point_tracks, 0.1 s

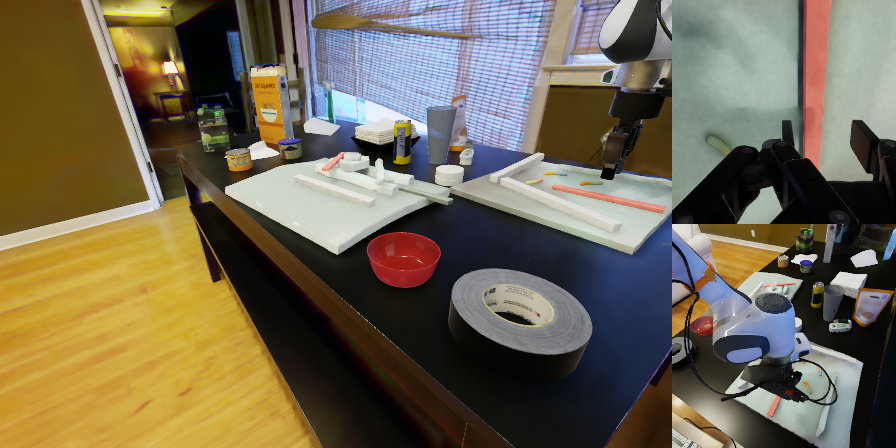R 600 -115 704, 6 89 46, -78 33 -54, 46. Camera 337, -6 -89 -46
0: (632.5, 113.6, 0.648)
1: (617.0, 167.6, 0.721)
2: (607.4, 175.0, 0.686)

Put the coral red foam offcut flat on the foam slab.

0: (626.8, 129.5, 0.664)
1: (612.3, 180.9, 0.737)
2: (602.7, 188.8, 0.701)
